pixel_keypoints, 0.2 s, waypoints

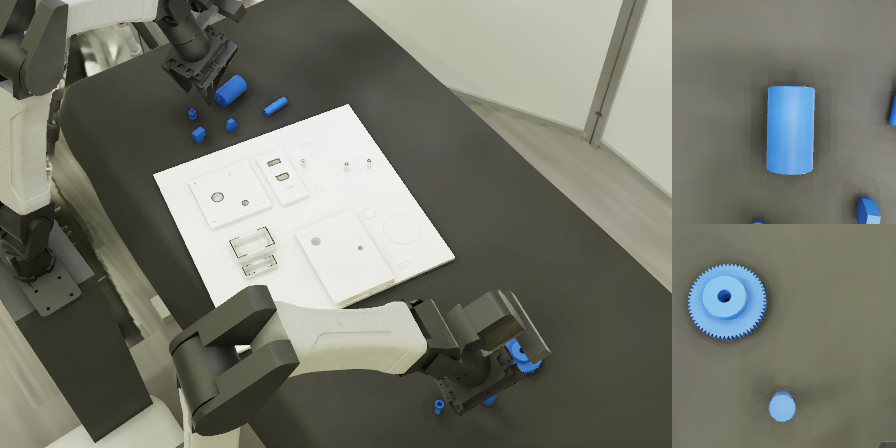R 177 238 1111, 46 35 81, 38 75 -54, 31. L -247 -233 1435, 19 34 92, 80 48 -35, 50. Camera 1098, 0 -58 -81

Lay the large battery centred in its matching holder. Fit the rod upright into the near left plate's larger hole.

R595730500617730501636782499 L342254502381316503354293502
